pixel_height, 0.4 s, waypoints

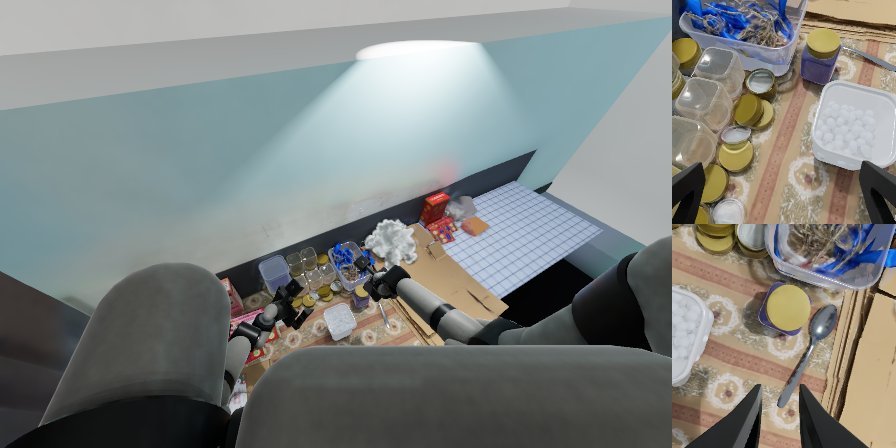R 123 772 429, -17 91 37, 73 -13 67, 21. L -123 775 376, 56 61 56, 68 4 -73, 89. Base. Camera 1004, -1 72 69, 100 1 0

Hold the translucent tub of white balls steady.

R363292214493487499501 L305307205501515498500 B500500501
